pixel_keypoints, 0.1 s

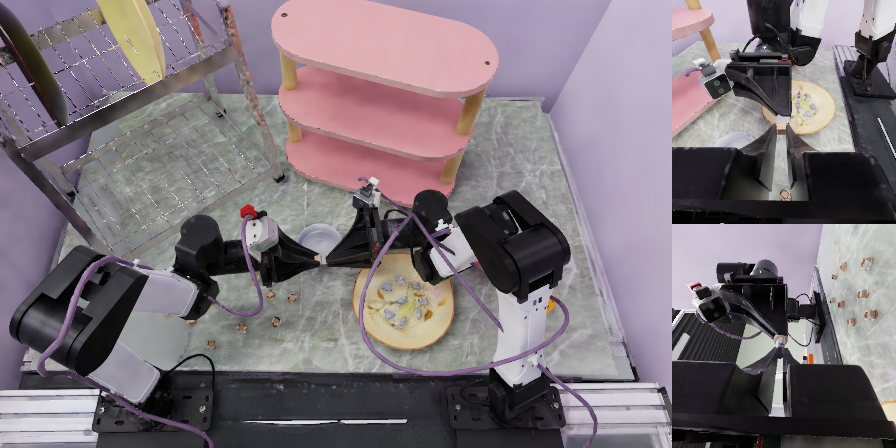R -5 59 901, -99 9 -6, 0 53 85, 8. L -42 61 891, 99 -10 9, 13 84 -52, 13. Camera 947, 1 -51 -86

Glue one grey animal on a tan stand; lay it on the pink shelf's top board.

R560540500494546502494554495 L408562500477562502475542498
